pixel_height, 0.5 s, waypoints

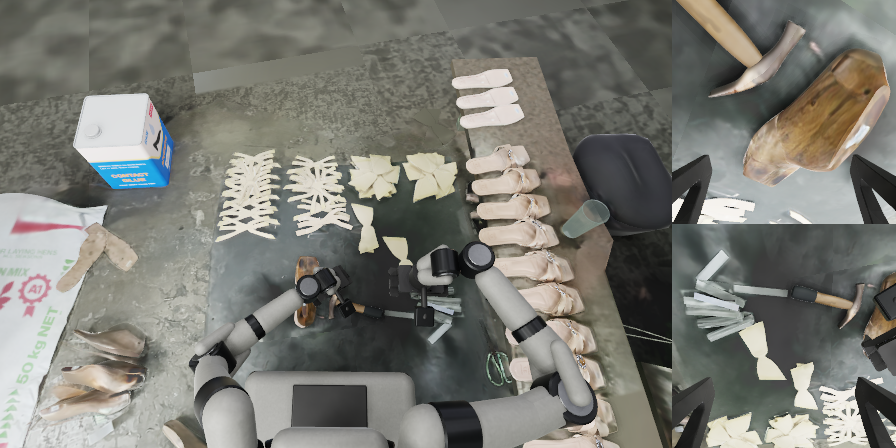R 213 989 286, -2 100 -1, -100 -2 1, 89. L -4 1241 357, -9 99 7, -82 -4 -57, 88. Camera 1387, 2 90 43, 100 -2 0

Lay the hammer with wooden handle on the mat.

R414290399500500500500 L350300110508429503501
